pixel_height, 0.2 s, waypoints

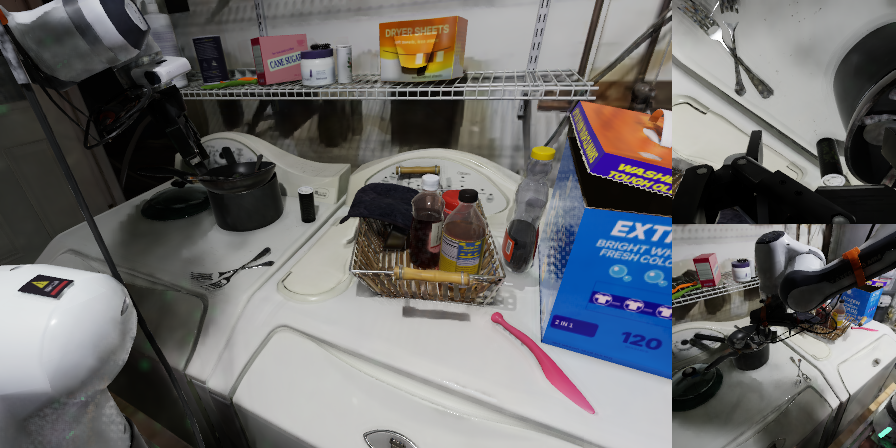R -295 245 682, 27 96 6, -30 2 95, 84. Camera 452, -4 51 86, 100 7 0

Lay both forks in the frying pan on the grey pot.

R206186182503484501501
